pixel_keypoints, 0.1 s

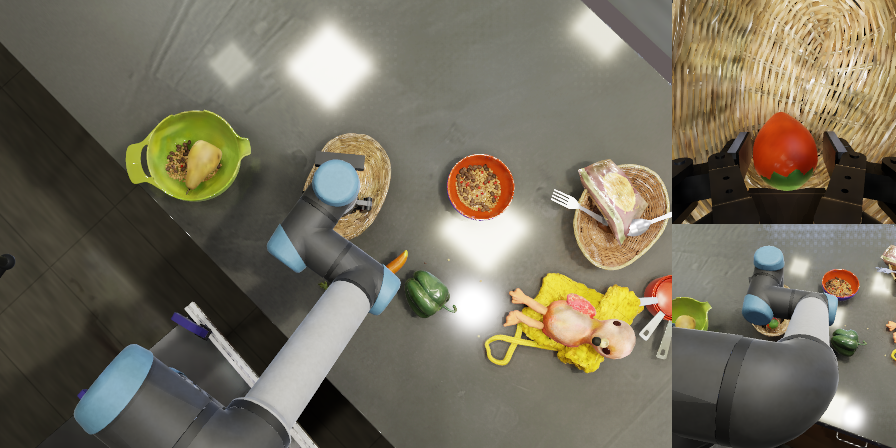R 2 -35 1349, 0 11 99, 100 10 -1, 50. Camera 1367, 0 -12 -99

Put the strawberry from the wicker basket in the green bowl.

R500461501493474500508476501
